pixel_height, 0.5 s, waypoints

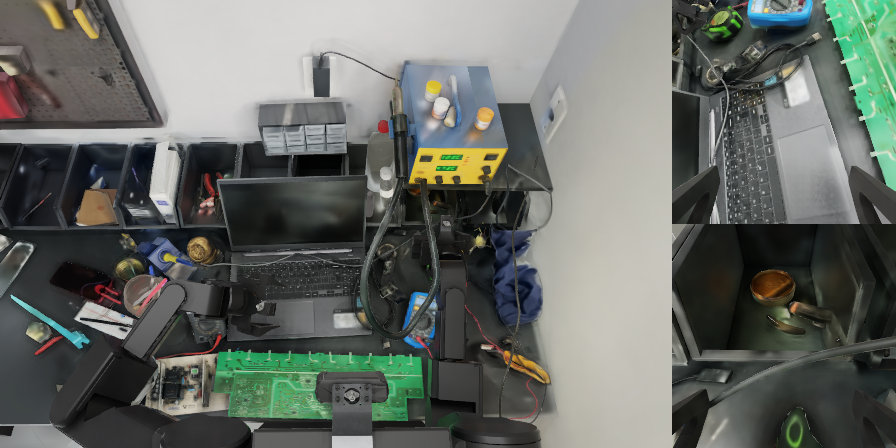R 254 1086 574, 1 52 85, 100 -1 0, 92. L -131 1007 357, 73 67 15, -16 38 -91, 84. Camera 1180, 0 87 49, 100 0 0

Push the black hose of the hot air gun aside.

R440251092482504502506 L278306173500500500502
